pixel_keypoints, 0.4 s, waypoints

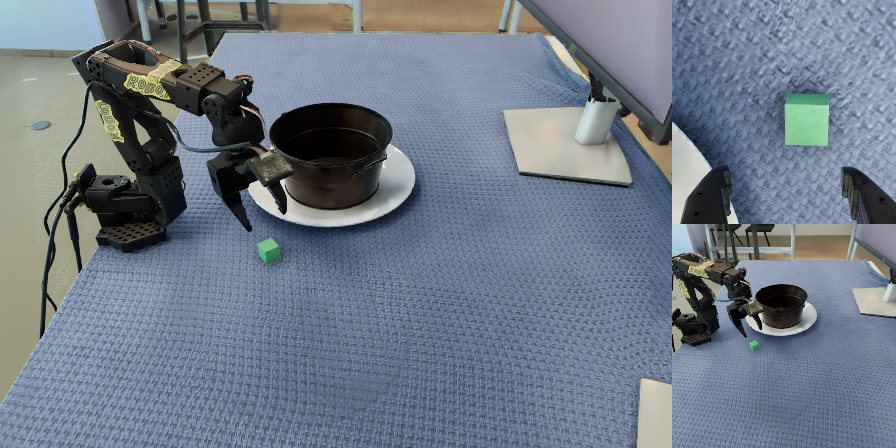R -93 -8 658, 11 81 57, -82 40 -41, 40. Camera 461, -2 -78 -63

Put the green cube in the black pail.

R407373497448491501402523495
